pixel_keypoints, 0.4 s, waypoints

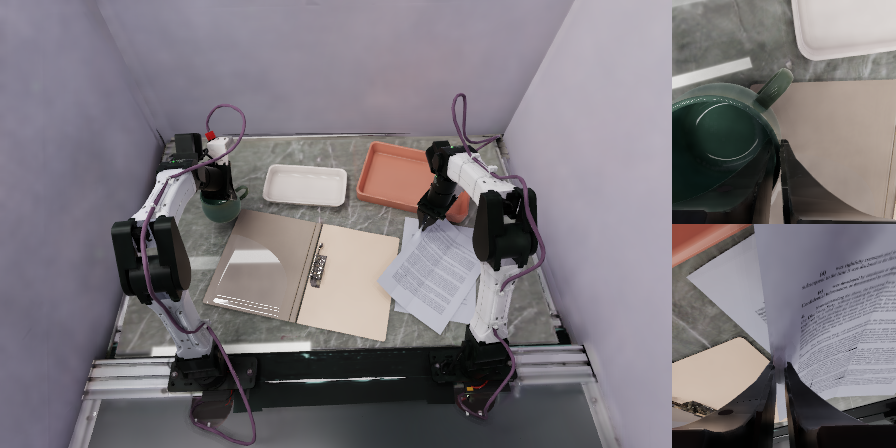R 247 2 1049, -1 54 84, 78 53 -33, 8. L -282 -81 1027, 29 -4 95, 95 7 -29, 7. Camera 957, 1 -53 -85

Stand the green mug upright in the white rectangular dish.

R607433466594465474597474475 L407419501433421501427420499
